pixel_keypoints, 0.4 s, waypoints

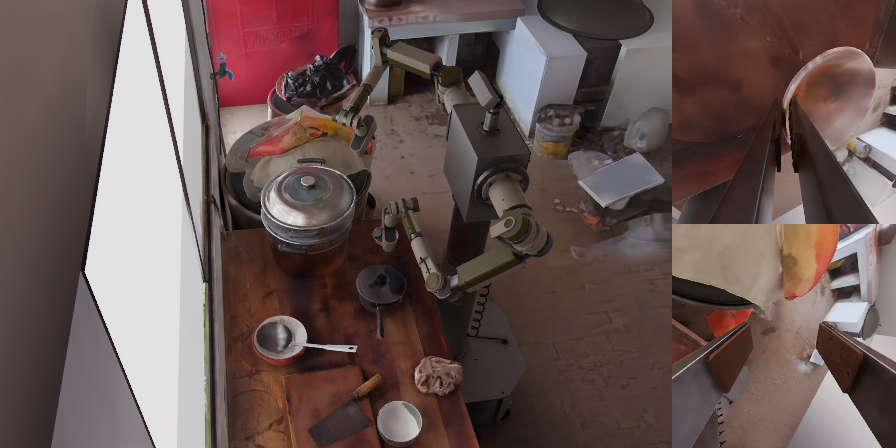R 130 -321 2640, 18 16 97, 44 -90 6, 59. L 198 77 2581, -1 44 90, -1 -90 44, 6. Camera 1932, 0 -72 -70

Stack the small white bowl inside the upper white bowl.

R528369500527397500536367500 L547518480546534480546540482
